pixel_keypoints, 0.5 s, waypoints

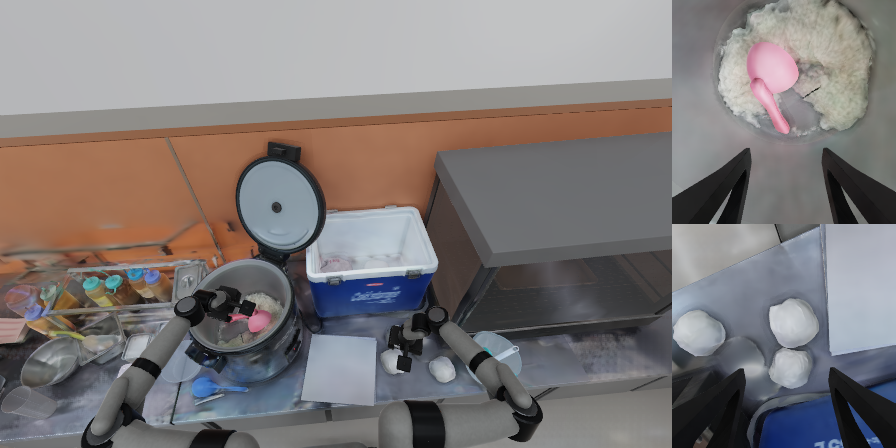R 232 436 1079, 0 72 69, -97 -18 19, 63. L -350 294 1055, 9 53 84, -25 83 -50, 53. Camera 1305, -2 -68 -73

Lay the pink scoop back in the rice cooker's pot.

R572662500580692499554681501 L379614427389649436400610440
